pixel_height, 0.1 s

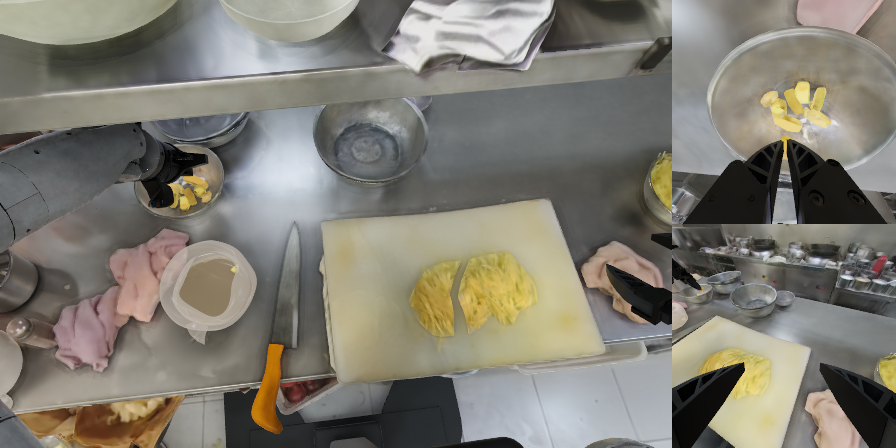R 420 546 199, -40 58 71, 87 -1 50, 89. L -298 703 441, 6 91 41, -99 10 -9, 11. Camera 773, 0 91 42, 100 0 0

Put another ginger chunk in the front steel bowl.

L188173057499500500516
